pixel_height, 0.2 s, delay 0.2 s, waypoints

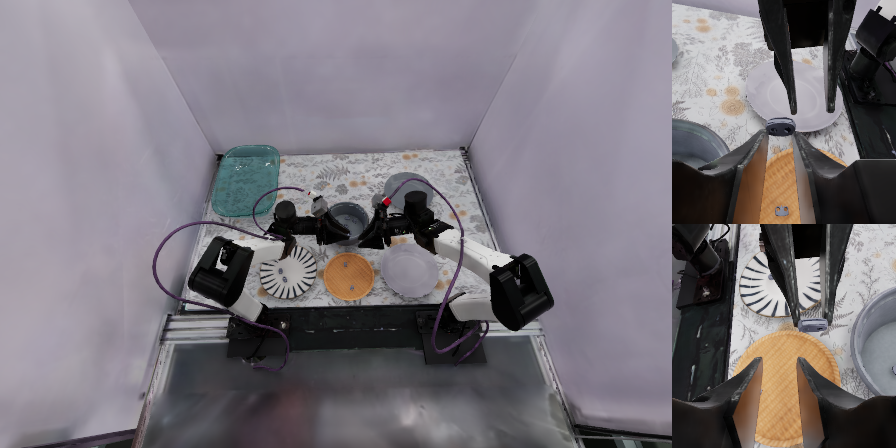R 59 758 394, -97 22 -4, 3 29 96, 27. L 15 761 419, 100 1 -1, -1 -19 -98, 20. Camera 941, -2 86 51, 100 2 0

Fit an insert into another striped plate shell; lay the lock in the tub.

R366250154500504462499 L346224187500513518480
